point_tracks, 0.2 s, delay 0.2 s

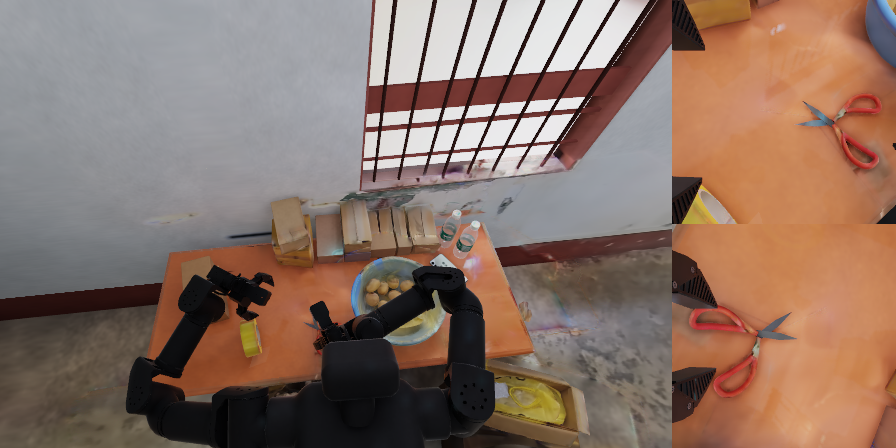R -26 391 1219, -16 27 95, 87 -41 26, 57. L -248 268 1247, 30 37 88, -44 87 -22, 105. Camera 1336, -1 -56 -83
0: (333.7, 338.9, 1.105)
1: (318.5, 343.2, 1.209)
2: (338.2, 332.1, 1.229)
10: (248.0, 293.3, 1.141)
11: (256.9, 316.6, 1.233)
12: (274.0, 283.9, 1.260)

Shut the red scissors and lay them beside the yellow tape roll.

0: (347.0, 335.0, 1.063)
1: (327.7, 337.8, 1.166)
2: (347.4, 325.1, 1.189)
10: (269.3, 297.8, 1.160)
11: (272.2, 321.2, 1.248)
12: (291.5, 292.6, 1.281)
